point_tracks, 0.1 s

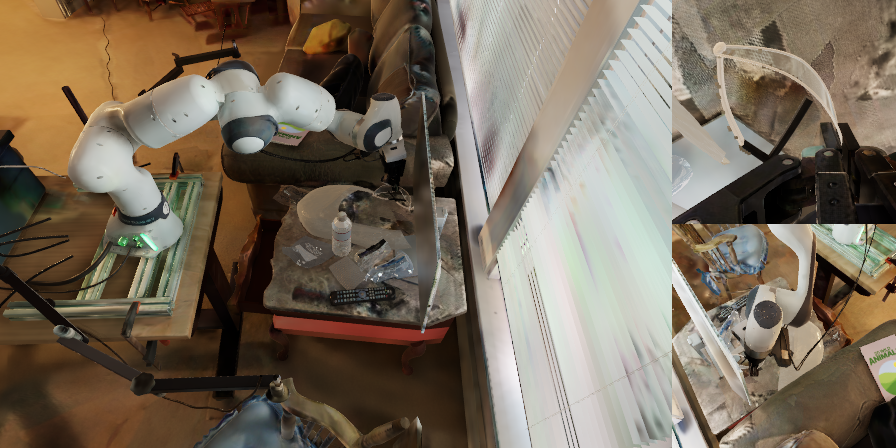R 208 -128 1339, 20 70 69, 57 -66 50, 5. Camera 1112, 0 -63 -78
0: (392.2, 159.5, 1.256)
1: (393.9, 189.7, 1.332)
2: (397.5, 185.2, 1.345)

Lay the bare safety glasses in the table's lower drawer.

0: (387.6, 153.9, 1.234)
1: (388.5, 184.5, 1.312)
2: (391.3, 181.0, 1.322)
